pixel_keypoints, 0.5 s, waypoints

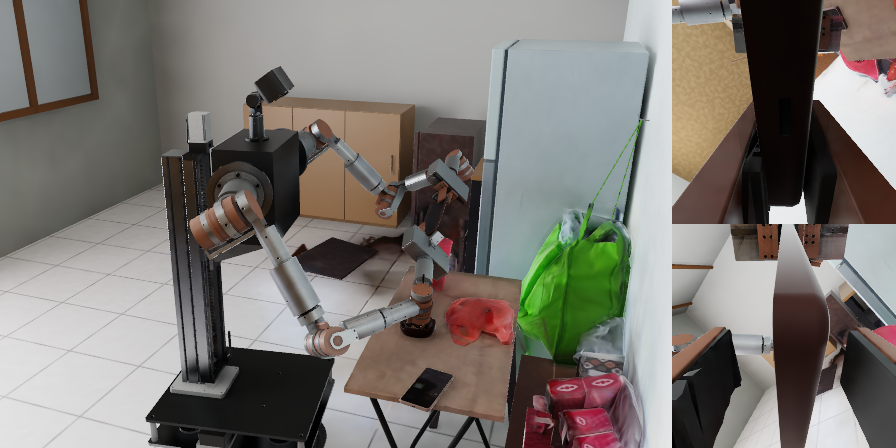R 270 26 1909, 17 -53 83, 71 65 27, 45. L 331 -72 1985, -25 56 -79, 72 65 24, 11. Base. Head 0 54. Camera 941, 0 -94 -34

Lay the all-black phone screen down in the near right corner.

R590549500590511503594518497 L612436500610468499605462501 B500500500 E500499
